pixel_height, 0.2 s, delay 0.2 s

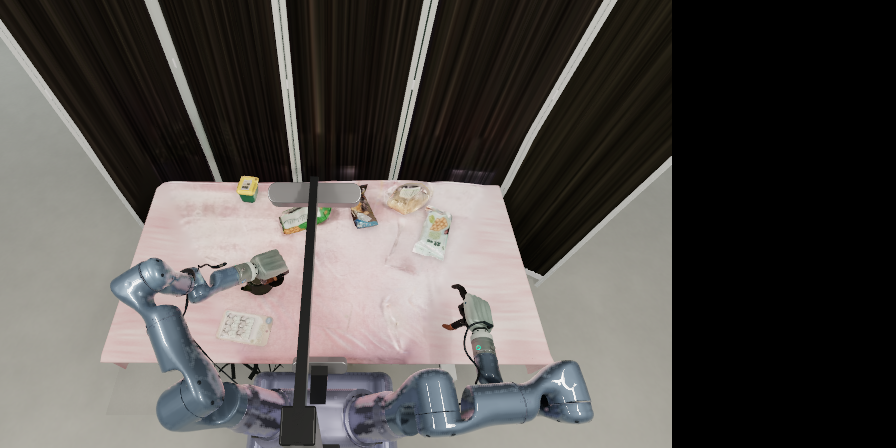R 359 1090 434, -68 58 45, 28 -37 89, 106, tips -36 52 142, -43 149 139, -42 70 87, -53 73 70, -68 73 59. L -181 1142 545, -2 100 2, 89 1 46, 9, tips -7 93 109, 10 106 139, 20 71 92, 35 74 76, 51 71 68. Camera 1247, 1 83 55, 100 -2 0

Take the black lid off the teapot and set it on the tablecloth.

L292287099498481498491t500500500i500500500
